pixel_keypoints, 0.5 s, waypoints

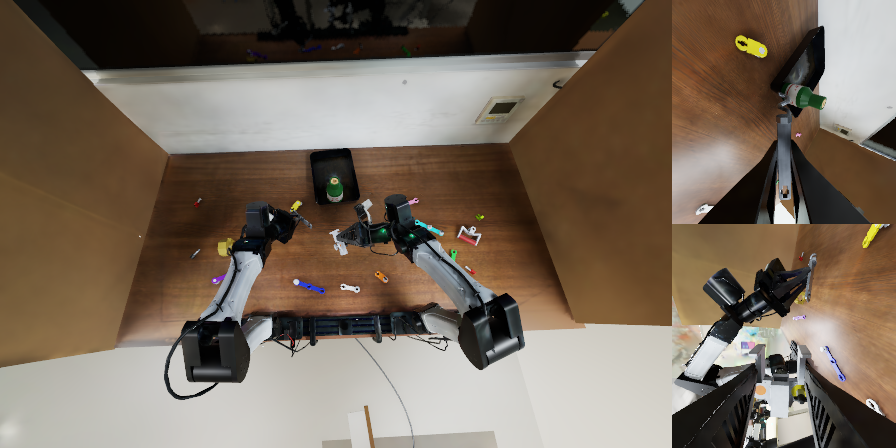R 20 43 710, -95 16 26, 29 17 94, 46. L -133 -20 811, 46 -34 82, 28 -82 -50, 13. Camera 910, -1 -37 -93

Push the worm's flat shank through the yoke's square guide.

R548530487505532490506535428 L447521486479491434478497434
